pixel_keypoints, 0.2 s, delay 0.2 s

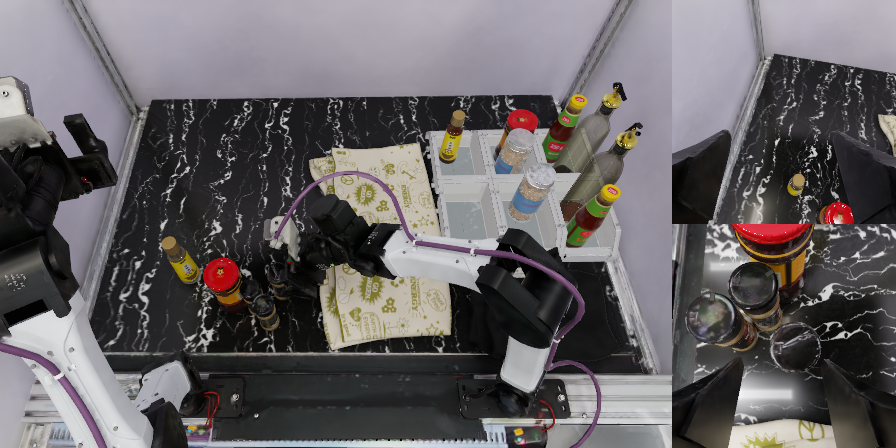R -97 101 929, -84 30 46, -1 -85 53, 67. L -361 -97 637, -20 -72 66, 98 -20 8, 86. Camera 953, -2 -51 -86

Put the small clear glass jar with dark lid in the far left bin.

R493554511439603514443546508 L214486500272380500190402500
